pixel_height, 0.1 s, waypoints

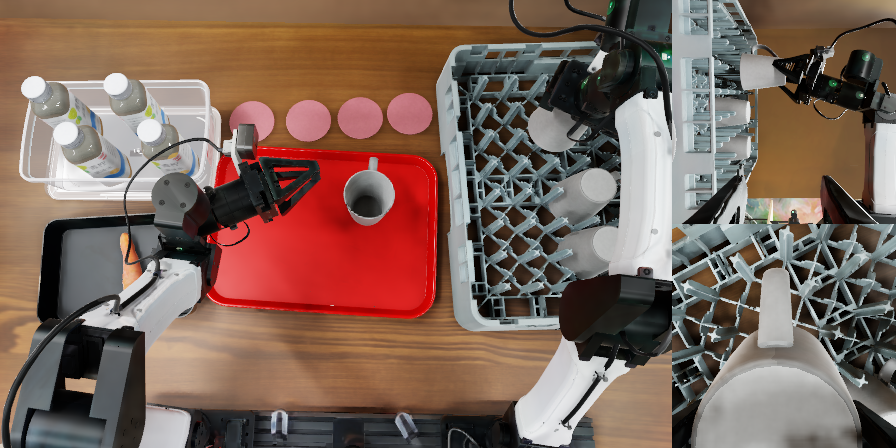R 346 677 342, 15 94 31, 89 0 -45, 67. L -49 659 234, 92 1 38, 1 -100 1, 37. Camera 880, -2 97 23, 100 2 0

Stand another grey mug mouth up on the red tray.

R558102244514493534459 L314178223499506499501
